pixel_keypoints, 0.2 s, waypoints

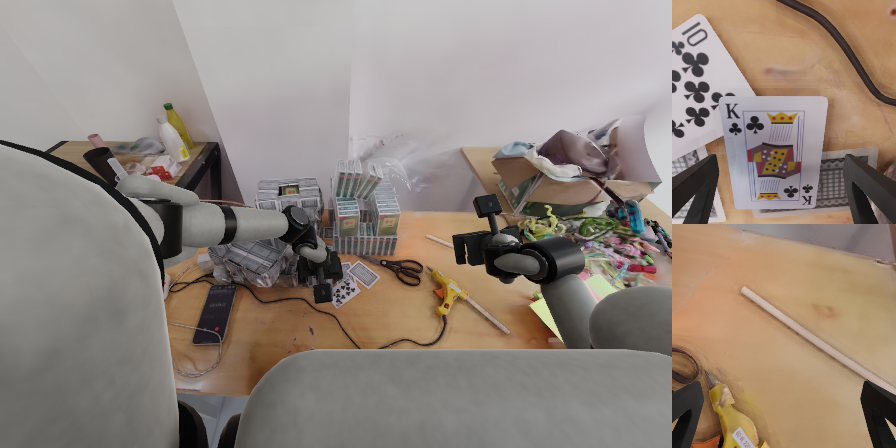R 338 43 615, 13 -6 99, 98 -17 -13, 89. L -43 163 718, 1 69 72, -99 11 -10, 70. Base. Camera 657, -1 -69 -72

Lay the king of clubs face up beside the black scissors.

R664538500 L483548504467589503502583504 B500500500
